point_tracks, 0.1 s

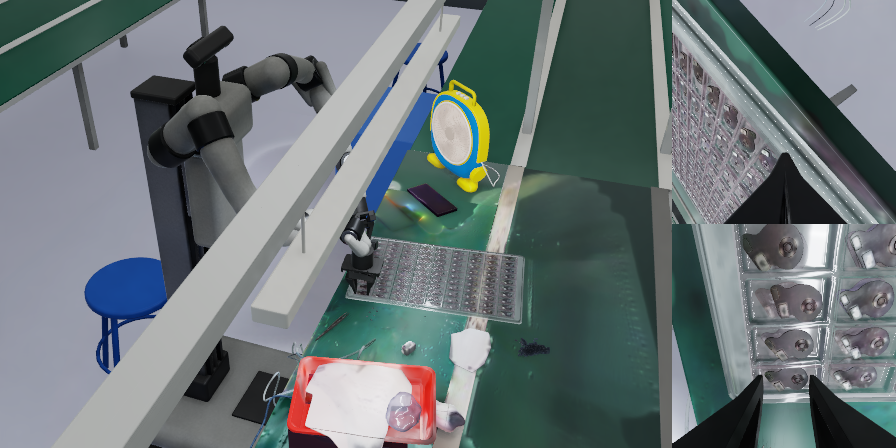R 70 177 1983, 1 83 56, 97 13 -21, 31. L 86 60 2151, 20 98 -7, -23 12 97, 0. Camera 1285, 0 -83 -56
0: (362.6, 254.2, 1.915)
1: (352.7, 288.9, 1.988)
2: (371.4, 291.8, 1.977)
10: (357.1, 204.2, 2.159)
11: (364.8, 244.9, 2.160)
12: (366.6, 244.3, 2.141)

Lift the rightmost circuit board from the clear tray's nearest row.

0: (362.6, 254.6, 1.917)
1: (352.5, 289.2, 1.990)
2: (371.7, 292.1, 1.979)
10: (356.6, 205.0, 2.159)
11: (364.3, 245.6, 2.161)
12: (366.2, 245.0, 2.142)
